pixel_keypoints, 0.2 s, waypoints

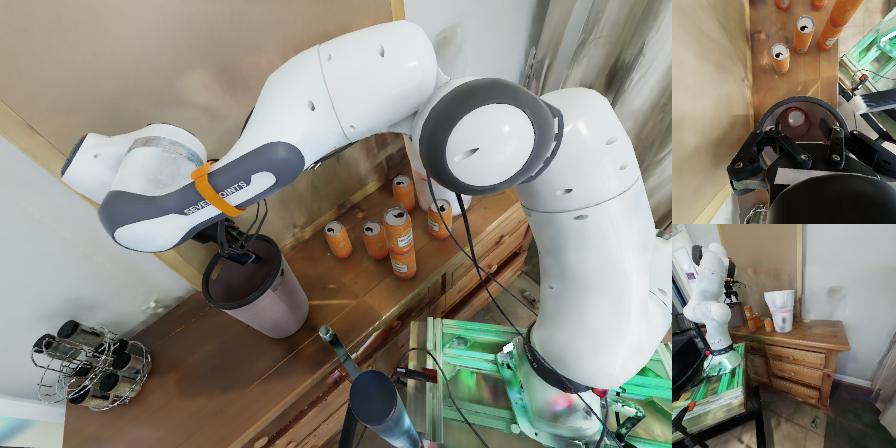R -192 57 639, 47 44 76, 53 56 -64, 71. Camera 725, -27 -63 -73

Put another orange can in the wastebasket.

R385457427423486436437518435
